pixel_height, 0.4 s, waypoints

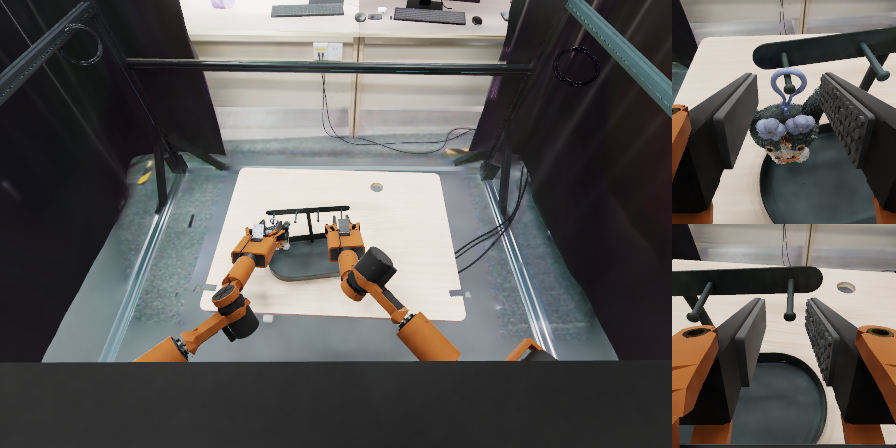R 10 737 534, -6 50 86, 100 1 7, 27. L -188 746 524, 9 50 86, 100 0 -10, 41. Base. Camera 932, 0 82 58, 100 1 0

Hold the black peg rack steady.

R341221193500500500499 L271226190500500500501 B500500500
